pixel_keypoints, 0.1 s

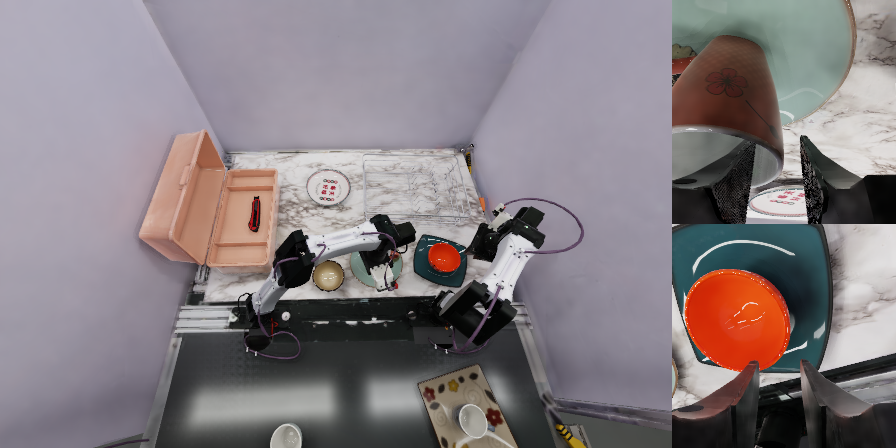R 447 94 868, -2 8 100, 91 42 -2, 28. L 113 108 916, -2 49 87, -95 27 -17, 33. Camera 950, 0 -49 -87

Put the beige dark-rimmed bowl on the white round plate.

R657544500627537500642548500 L538519474525547477542539478
